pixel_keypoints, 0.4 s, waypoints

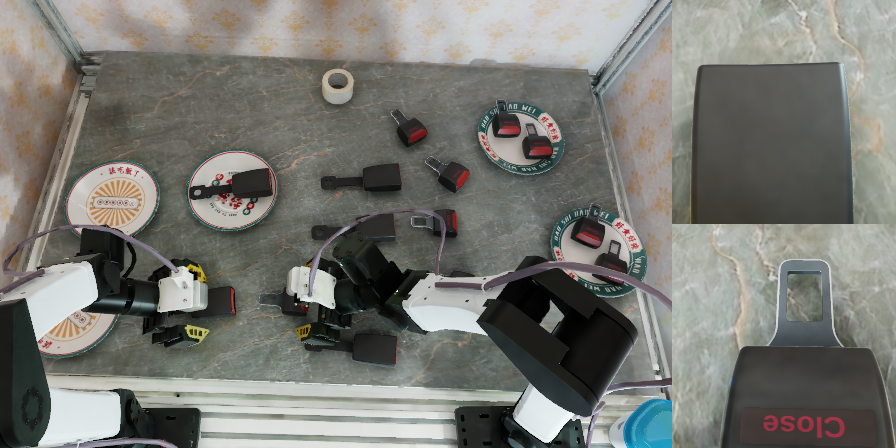R -56 142 835, -77 24 60, 4 -91 42, 87. L -235 141 825, 67 22 71, 12 91 -39, 83. Camera 839, 2 -40 -92

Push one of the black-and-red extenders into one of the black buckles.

R520602498463656500469572495 L301610504367662506367579503
